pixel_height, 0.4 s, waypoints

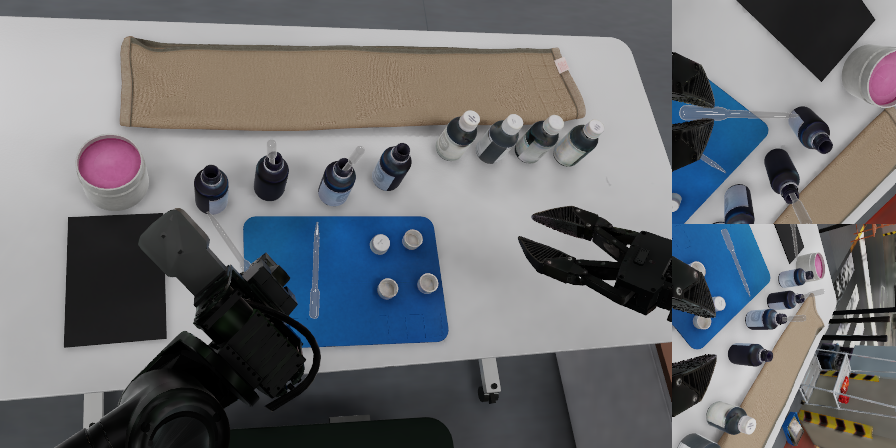R 384 672 288, -72 47 52, 58 0 81, 36. L 28 730 226, 2 86 51, 69 -38 62, 11. Camera 855, 17 91 38, 98 -18 0

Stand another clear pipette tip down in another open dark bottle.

R531230184500500500501 L233216189482445447489
